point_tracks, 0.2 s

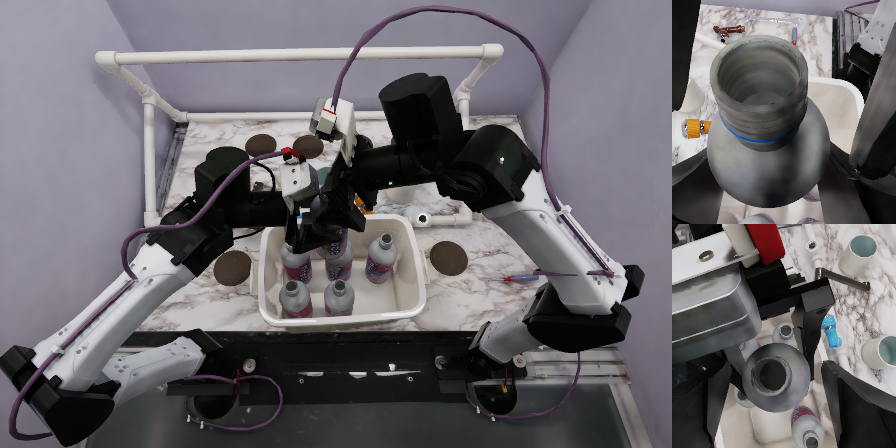R -15 -46 545, -87 10 49, 18 -85 49, 72. L -5 -10 607, 97 -3 25, 15 86 -49, 64. Camera 855, 0 -49 -87
0: (400.0, 182.1, 0.487)
1: (320.2, 219.2, 0.523)
2: (331.6, 171.0, 0.568)
10: (262.5, 220.4, 0.578)
11: (336.9, 239.9, 0.587)
12: (329.8, 198.3, 0.628)

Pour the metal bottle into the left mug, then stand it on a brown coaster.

0: (433.0, 194.4, 0.501)
1: (349.6, 219.4, 0.540)
2: (365.4, 172.2, 0.582)
10: (260.8, 219.5, 0.577)
11: (335.1, 237.0, 0.588)
12: (328.5, 199.0, 0.625)
